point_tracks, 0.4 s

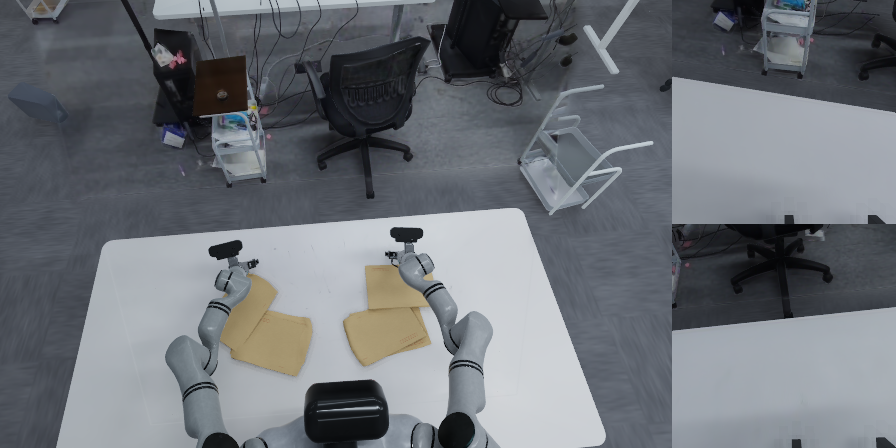R 224 104 1313, 1 -4 100, 100 1 -1, 64. L -322 141 1301, -14 -5 99, 96 -24 12, 64. Camera 1254, -1 -47 -88
0: (405.3, 257.8, 1.193)
1: (387.4, 253.4, 1.314)
2: (411.3, 253.6, 1.313)
10: (239.9, 270.1, 1.182)
11: (255.9, 261.2, 1.306)
12: (232.1, 267.2, 1.296)

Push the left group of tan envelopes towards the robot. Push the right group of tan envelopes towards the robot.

0: (404.7, 258.8, 1.201)
1: (387.0, 254.4, 1.321)
2: (410.7, 254.5, 1.320)
10: (240.7, 270.6, 1.189)
11: (256.6, 261.7, 1.313)
12: (232.9, 267.7, 1.303)
